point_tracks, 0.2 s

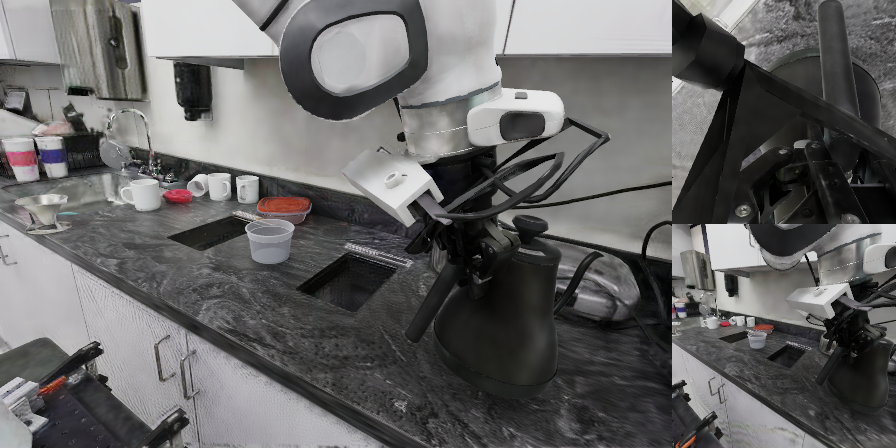R 160 67 393, 28 86 43, -28 -35 89, 20. Camera 379, 6 -93 -35
0: (459.4, 188.9, 0.342)
1: (482.9, 290.2, 0.375)
2: (461.1, 272.9, 0.411)

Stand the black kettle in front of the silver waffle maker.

0: (478.1, 227.5, 0.362)
1: (492.5, 315.5, 0.404)
2: (481.4, 306.0, 0.422)
